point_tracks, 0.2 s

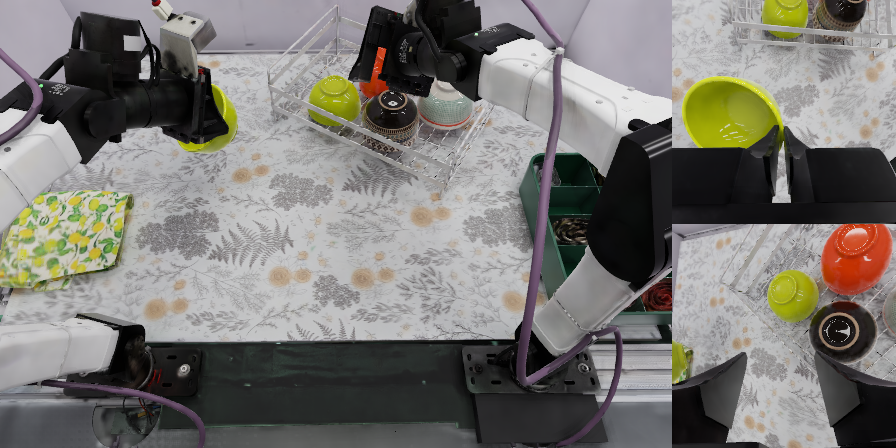R 63 -241 705, -41 -34 85, 89 7 46, 73. L -174 -151 647, 50 -27 82, 84 39 -39, 5. Camera 706, 0 -50 -87
0: (416.2, 81.0, 0.604)
1: (349.8, 70.1, 0.684)
2: (398.1, 82.9, 0.727)
10: (152.4, 131.0, 0.549)
11: (226.5, 125.9, 0.643)
12: (214.3, 121.0, 0.652)

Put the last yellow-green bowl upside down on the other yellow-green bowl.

0: (439.6, 91.7, 0.571)
1: (362.8, 54.6, 0.618)
2: (399.0, 85.2, 0.686)
10: (168.7, 135.7, 0.528)
11: (255.4, 115.0, 0.590)
12: (247.4, 112.5, 0.603)
